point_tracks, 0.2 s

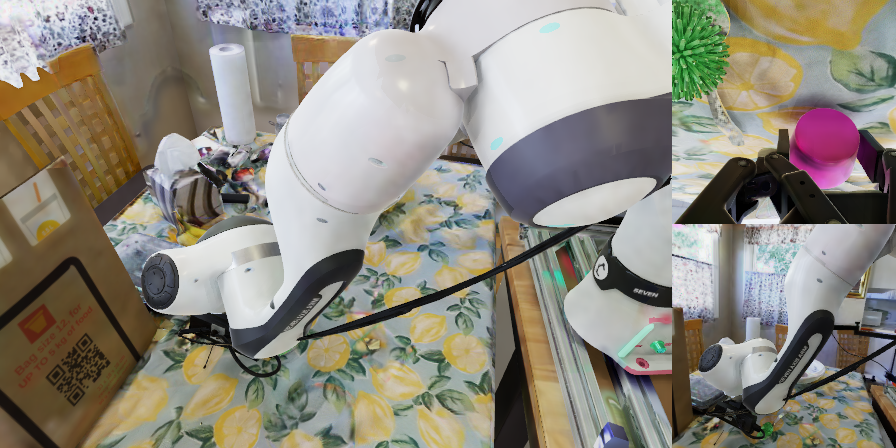R -112 119 828, 29 15 94, -91 -27 32, 54. Camera 664, 0 -75 -66
0: (249.9, 283.6, 0.714)
1: (295.9, 290.3, 0.816)
2: (263.6, 278.4, 0.840)

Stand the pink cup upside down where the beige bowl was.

0: (249.9, 283.9, 0.718)
1: (286.7, 287.3, 0.826)
2: (272.1, 281.9, 0.837)
